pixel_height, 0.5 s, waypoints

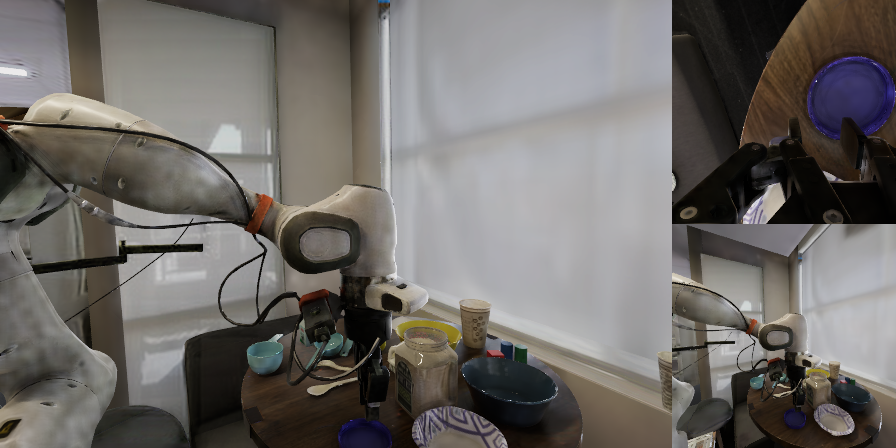R 46 323 502, 0 100 1, -14 -1 99, 35. Camera 427, 0 7 100, 100 2 0

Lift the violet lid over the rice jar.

R372429059499500500501
